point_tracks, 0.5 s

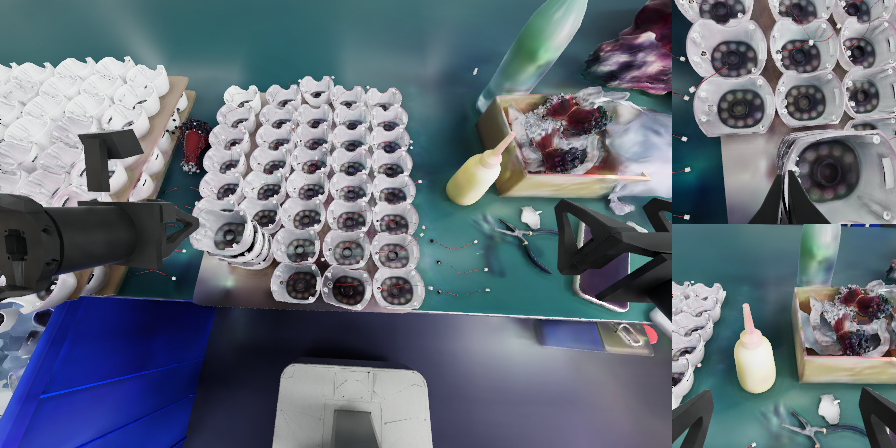R 296 -15 254, 4 -72 69, 100 1 -5, 89. L -202 1 327, 25 -10 96, 97 4 -24, 4. Camera 424, -2 -40 -92
0: (738.5, 323.0, 0.171)
1: (558.6, 209.9, 0.257)
2: (665.5, 210.4, 0.252)
10: (76.8, 238.7, 0.211)
11: (197.0, 225.4, 0.324)
12: (183.0, 224.6, 0.330)

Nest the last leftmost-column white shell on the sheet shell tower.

0: (735.4, 325.1, 0.171)
1: (556.6, 211.3, 0.257)
2: (663.5, 211.9, 0.252)
10: (85.5, 242.6, 0.220)
11: (199.3, 229.1, 0.333)
12: (187.9, 228.1, 0.338)
